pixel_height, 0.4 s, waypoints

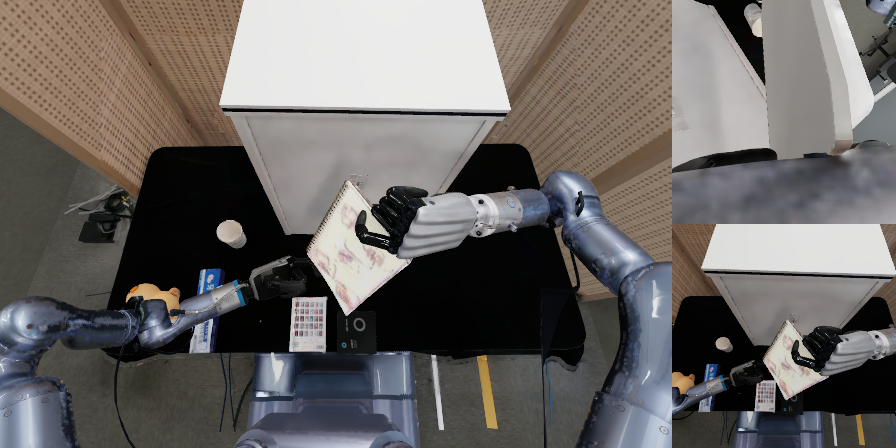R 40 382 177, -76 55 35, -64 -51 -58, 8, tips -4 102 104, -21 114 136, -21 85 84, -35 80 71, -51 87 61. L -55 598 118, 77 -59 -25, 60 54 59, 43, tips -16 100 116, -8 134 138, 6 84 83, 22 84 71, 39 90 64. Camera 891, 0 93 38, 100 0 0

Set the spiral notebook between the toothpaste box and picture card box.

R364210511500500501492t500500500i500500500 L320278306473490479497i500500500
